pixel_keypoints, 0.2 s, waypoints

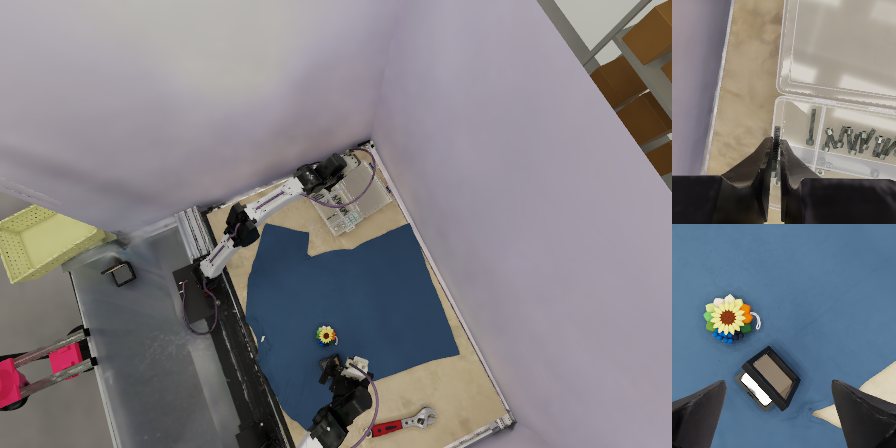R 27 458 1097, 14 -43 89, 94 33 1, 89. L -17 -170 1297, 32 -26 91, 63 78 0, 5. Camera 1313, 0 -23 -97

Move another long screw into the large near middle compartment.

R503766500492708500525725500 L484441501497436501494431501
